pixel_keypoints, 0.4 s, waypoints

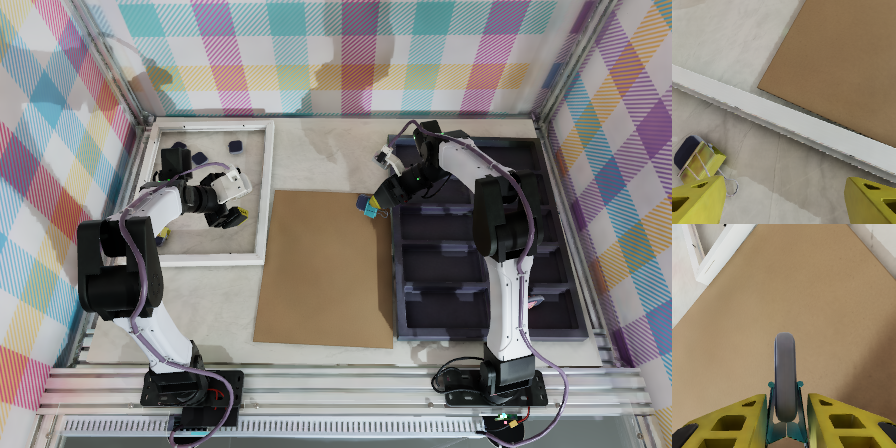R 94 -54 1043, -77 42 48, 38 -31 87, 19. L -229 -54 1038, 53 -2 85, 42 88 -24, 60. Camera 960, -1 -51 -86

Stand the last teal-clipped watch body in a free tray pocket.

R624403498580434533583424514 L329446518369454536343440527
